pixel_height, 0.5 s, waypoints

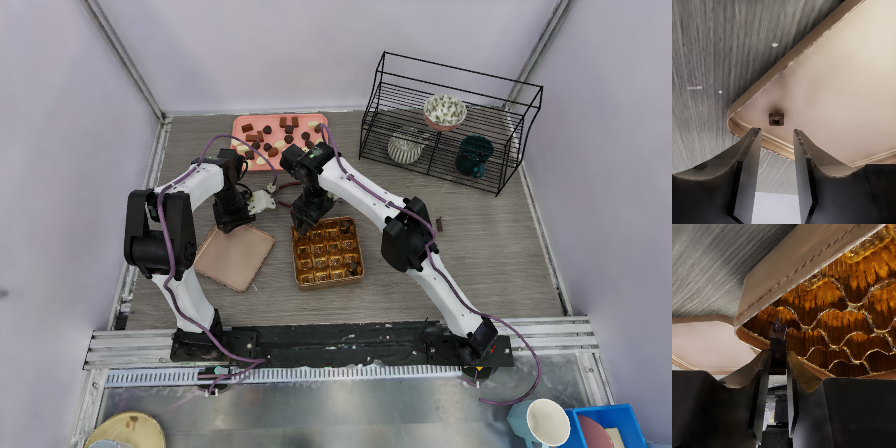R -95 859 422, -13 99 -7, 77 6 -63, 14. L -308 909 459, 0 100 0, 29 0 -96, 27. Camera 939, -1 89 45, 100 1 0

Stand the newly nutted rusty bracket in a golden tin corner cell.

R302232057493498501486 L230227018499499500501
